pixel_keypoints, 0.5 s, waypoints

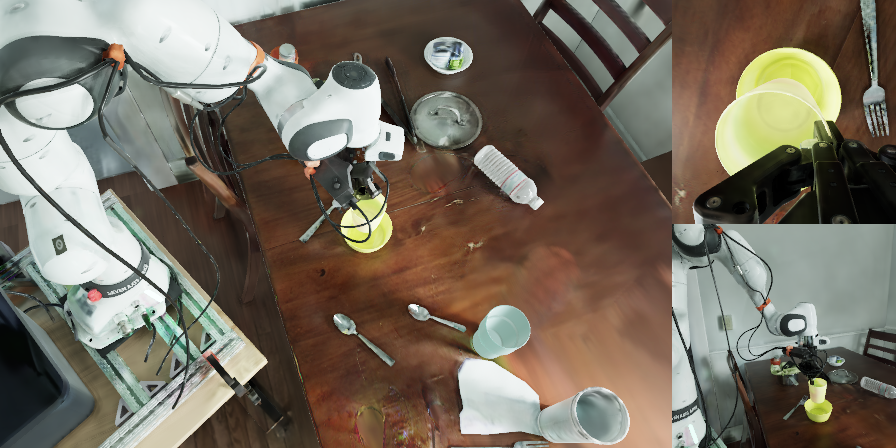R 46 -59 1075, 5 51 86, -63 -65 43, 4. Camera 1088, 0 -44 -90

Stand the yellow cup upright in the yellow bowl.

R522408512527463511522456509
